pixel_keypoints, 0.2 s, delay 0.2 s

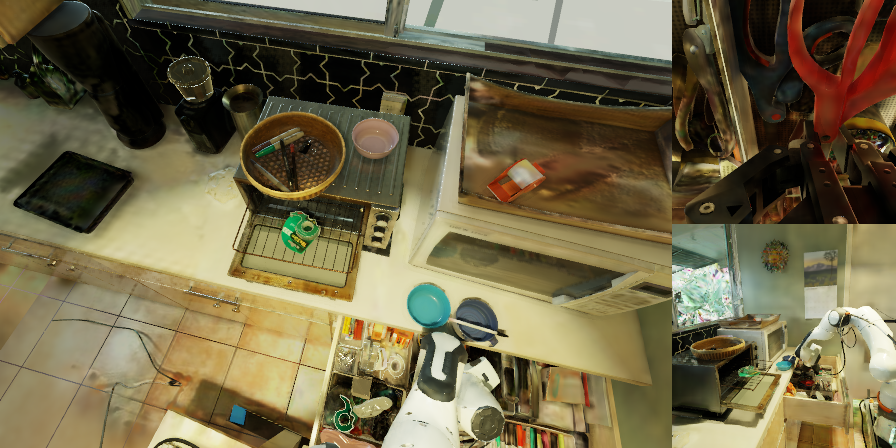R 323 408 941, 9 7 99, -97 -24 10, 18. Camera 882, 0 -46 -89

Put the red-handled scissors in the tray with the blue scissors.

R622717524614693522607690520
